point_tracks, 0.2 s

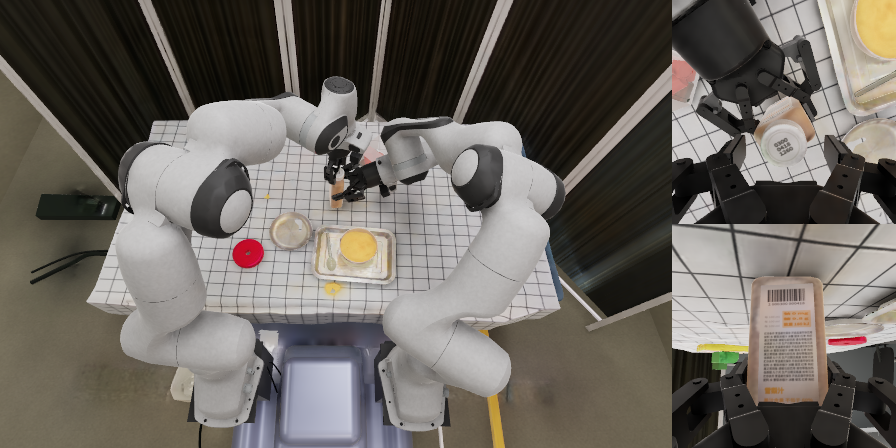R -3 -115 1230, -90 30 30, 13 87 -48, 57. L 4 -158 1152, -1 48 88, -41 80 -44, 69. Camera 1107, 1 -47 -88
0: (369.8, 175.7, 1.193)
1: (333.6, 178.5, 1.248)
2: (336.6, 198.4, 1.212)
10: (338.0, 145.3, 1.047)
11: (331.4, 182.7, 1.132)
12: (343.3, 160.9, 1.172)

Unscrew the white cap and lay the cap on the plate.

0: (369.8, 175.7, 1.194)
1: (334.4, 183.6, 1.239)
2: (335.8, 193.1, 1.221)
10: (338.0, 145.4, 1.047)
11: (334.2, 177.5, 1.141)
12: (340.6, 165.8, 1.163)
